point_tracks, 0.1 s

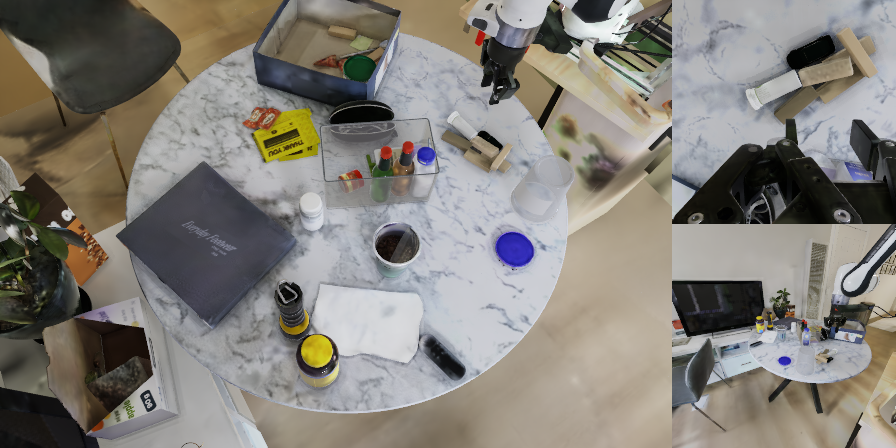R 339 -291 1156, 1 45 89, 22 87 -44, 47. Camera 1094, 0 -45 -89
0: (505.9, 50.8, 1.049)
1: (485.2, 79.9, 1.171)
2: (495.9, 103.1, 1.142)

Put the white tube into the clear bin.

0: (502.2, 53.8, 1.068)
1: (479.8, 84.6, 1.187)
2: (495.1, 102.9, 1.163)
